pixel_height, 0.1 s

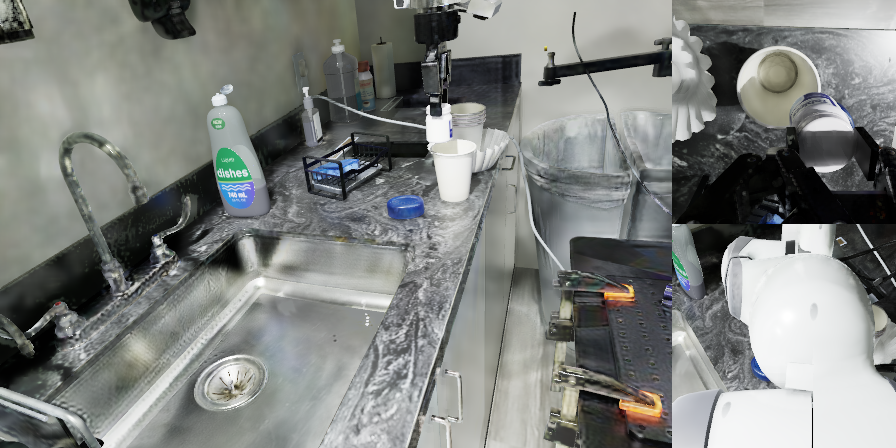R 158 231 844, -1 100 -3, -38 -3 -93, 44. Camera 428, -7 47 88, 99 15 0

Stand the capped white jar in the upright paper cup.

R446105195503499499460
